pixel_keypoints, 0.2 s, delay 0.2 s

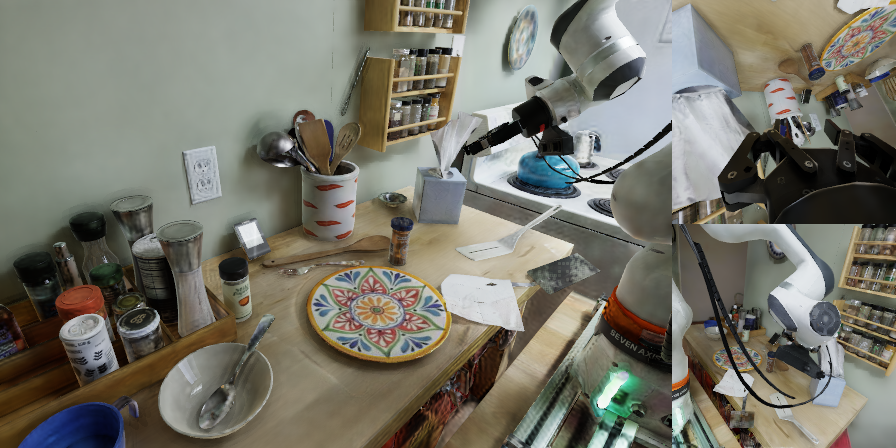R 301 -165 827, -85 45 26, -20 18 -96, 70. Camera 467, 3 -89 -46

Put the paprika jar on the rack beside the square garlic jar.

R665424509605444478622462471
